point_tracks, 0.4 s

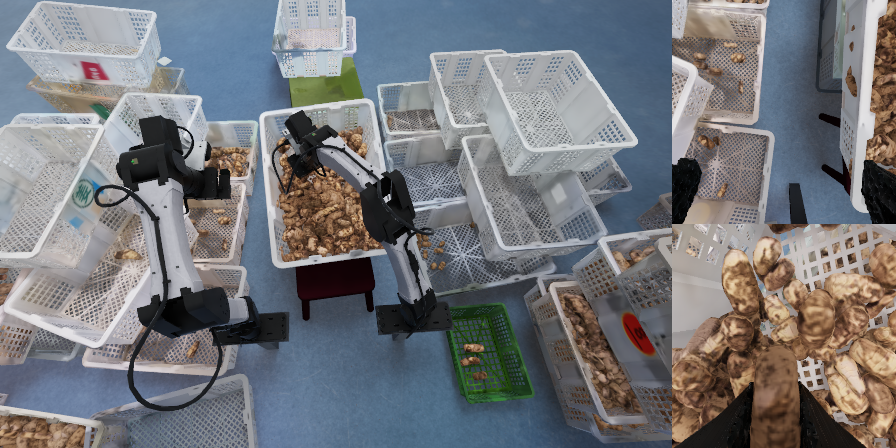R -104 -178 973, -27 7 96, 83 -50 26, 23. L -304 -81 741, -1 4 100, 100 -5 1, 94. Camera 1214, -2 -47 -88
0: (310.0, 156.8, 0.858)
1: (297.0, 170.5, 0.967)
2: (308.8, 164.3, 0.979)
10: (184.7, 180.8, 0.621)
11: (232.6, 188.8, 0.742)
12: (184.9, 191.2, 0.740)

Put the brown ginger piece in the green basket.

0: (316.8, 152.3, 0.797)
1: (306.0, 166.4, 0.910)
2: (311.8, 163.4, 0.915)
10: (184.7, 180.8, 0.621)
11: (232.6, 188.8, 0.741)
12: (184.8, 191.3, 0.740)
